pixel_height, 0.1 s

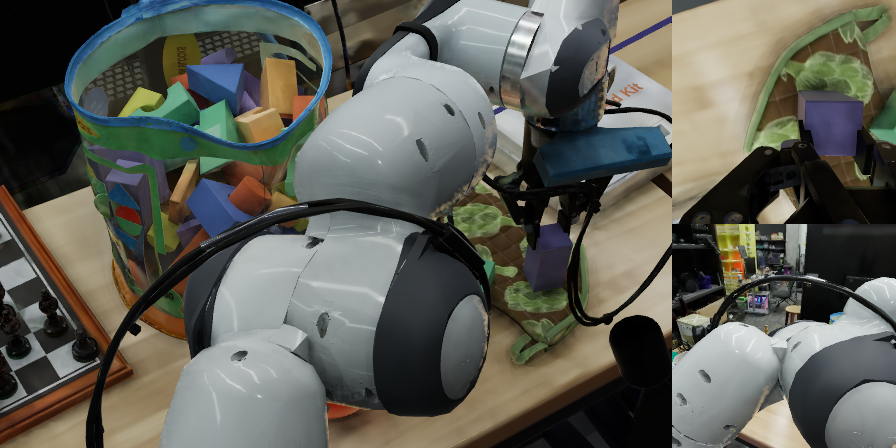R 238 840 831, 4 99 -13, -97 0 -25, 33. Camera 934, -1 70 71, 100 1 0

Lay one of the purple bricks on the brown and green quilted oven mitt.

R548236092500500500467
